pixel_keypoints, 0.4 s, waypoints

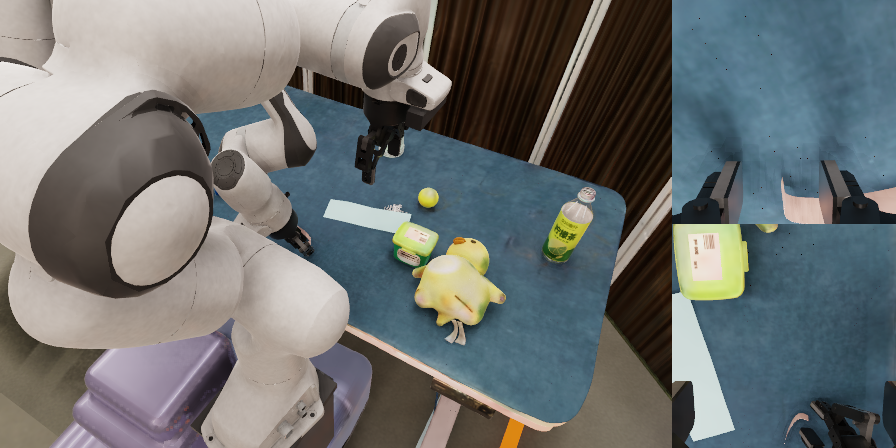R 80 -104 802, 0 68 74, -54 62 -57, 85. L -77 46 1044, 33 43 84, -60 -59 54, 35. Camera 830, 0 -67 -74

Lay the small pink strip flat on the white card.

L443495499461519498473538501
